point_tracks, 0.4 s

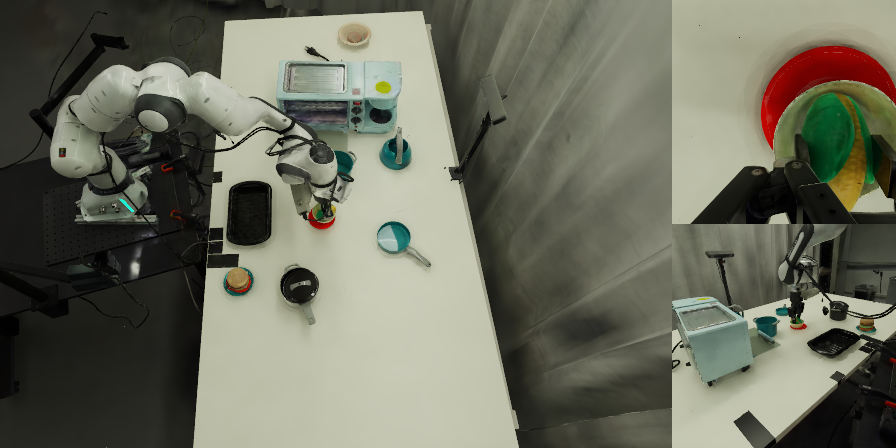R -38 -44 1547, 0 45 90, -25 -87 43, 43. Camera 1403, -1 -45 -89
0: (324.2, 193.7, 1.440)
1: (327.4, 219.0, 1.534)
2: (323.0, 203.6, 1.561)

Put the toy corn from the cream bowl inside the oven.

0: (323.4, 193.8, 1.440)
1: (325.2, 214.2, 1.542)
2: (323.6, 208.5, 1.552)
